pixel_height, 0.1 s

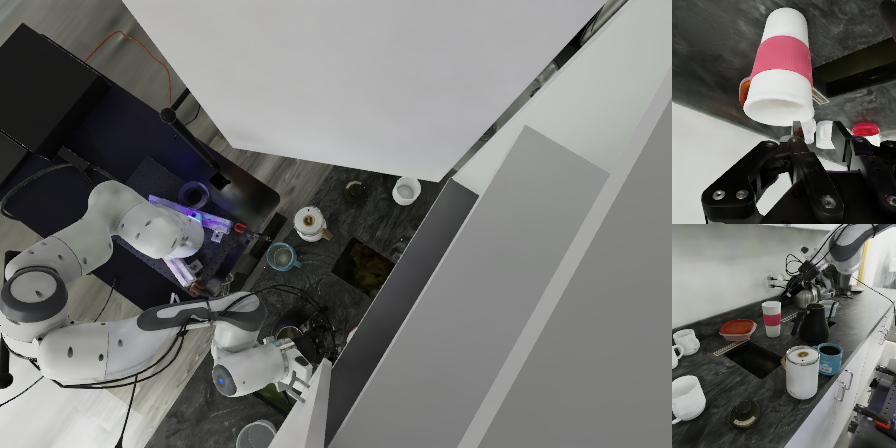R -2 1126 -122, 70 69 18, -31 7 95, 33. Camera 1327, -1 99 16, 100 1 0

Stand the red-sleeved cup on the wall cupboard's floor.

R343339195501493497499
